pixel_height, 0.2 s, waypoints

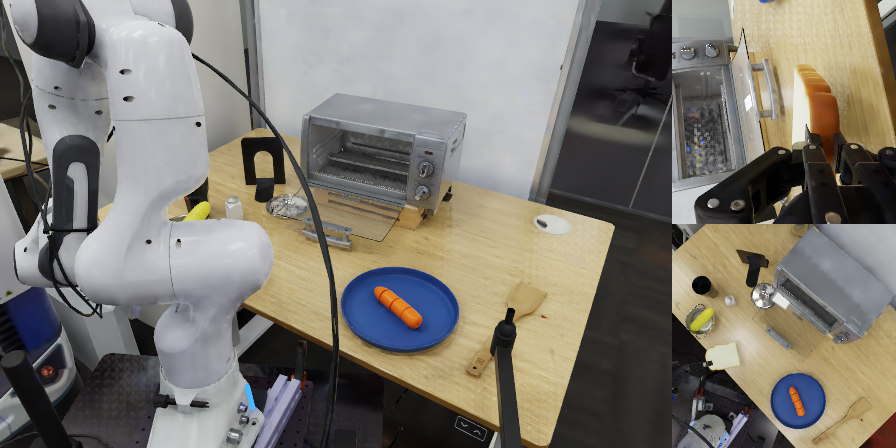R -273 662 831, 83 35 43, -31 94 -17, 12. Camera 736, 0 56 83, 100 0 0

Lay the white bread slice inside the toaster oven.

R228239120501496500488
